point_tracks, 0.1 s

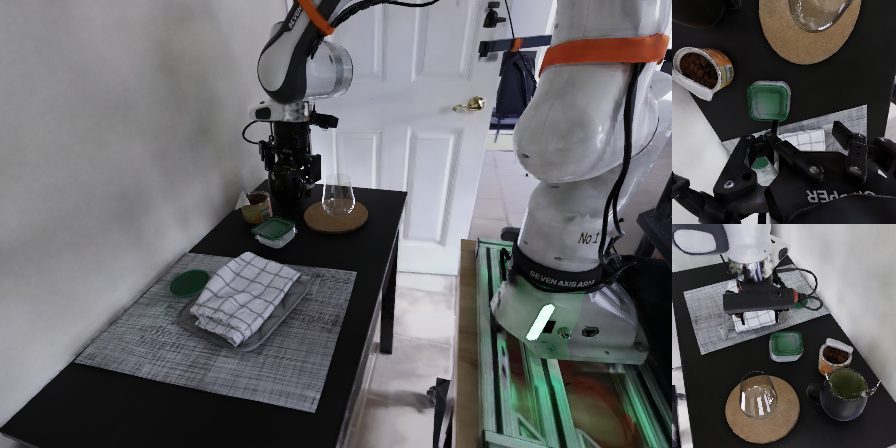R -101 -73 815, -4 89 45, 84 27 -47, 76. Camera 521, -5 -84 -54
0: (291.7, 141.7, 0.761)
1: (277.1, 188.3, 0.837)
2: (309.1, 197.8, 0.793)

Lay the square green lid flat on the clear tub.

0: (296.2, 135.9, 0.746)
1: (279.6, 184.2, 0.823)
2: (315.9, 193.9, 0.773)
